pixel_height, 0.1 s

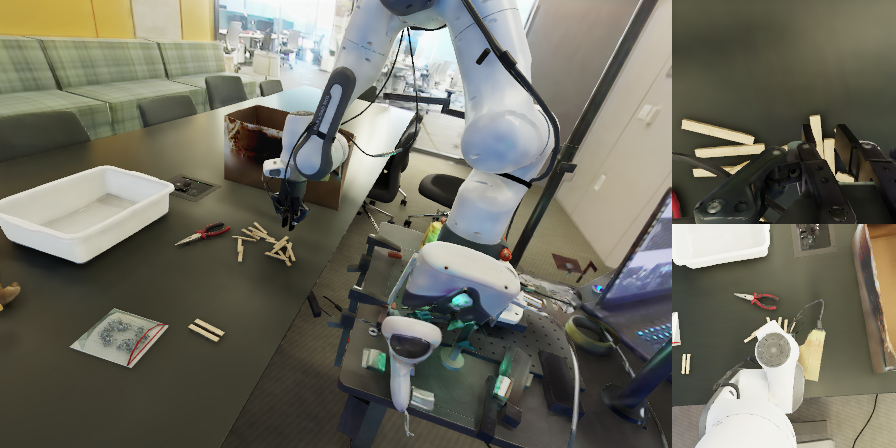R -60 543 871, 0 100 0, 84 0 -54, 21. Camera 599, 8 51 86, 99 -16 0

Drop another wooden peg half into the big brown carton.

R288227049499486499499
